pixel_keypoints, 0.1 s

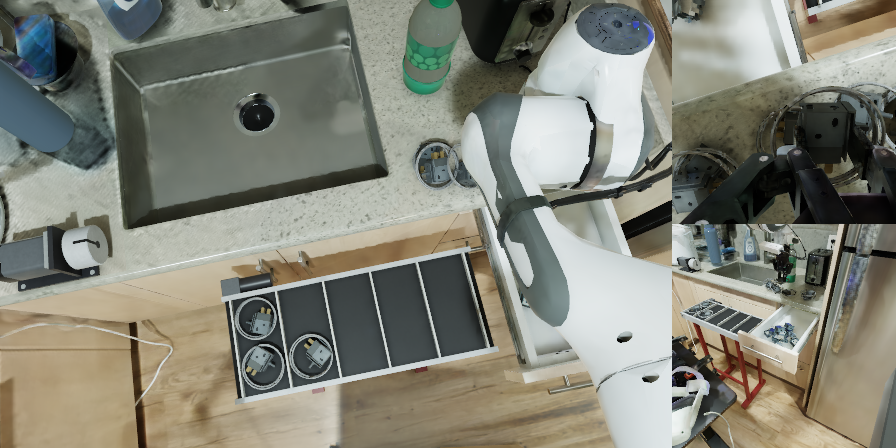R 285 -104 785, 6 25 97, -99 -9 9, 36. Camera 850, -6 -26 -97

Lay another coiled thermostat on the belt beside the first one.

R661428452648468461634467457
